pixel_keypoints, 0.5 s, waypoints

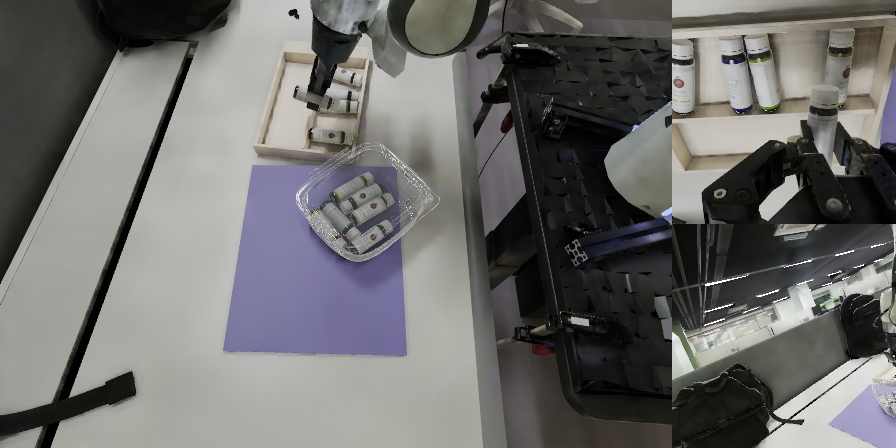R -35 -218 658, -24 39 89, -22 87 -45, 24. Camera 566, 0 -45 -89

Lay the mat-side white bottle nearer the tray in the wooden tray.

R511226513491305500489316516
